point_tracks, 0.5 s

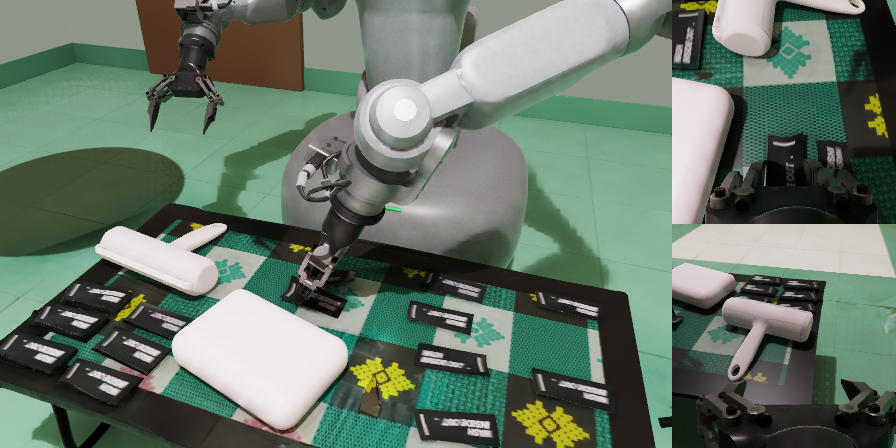R -286 -168 914, -10 93 -34, -99 -6 10, 97. L -43 97 723, -37 68 63, 39 -50 78, 39. Camera 490, 0 -84 -55
0: (190.6, 75.3, 0.955)
1: (208.8, 132.1, 0.908)
2: (146.8, 129.2, 0.920)
10: (337.4, 235.4, 0.648)
11: (314.4, 279.7, 0.746)
12: (296.6, 304.6, 0.700)

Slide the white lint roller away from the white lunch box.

10: (338.4, 237.1, 0.650)
11: (316.6, 279.0, 0.752)
12: (296.2, 307.9, 0.699)
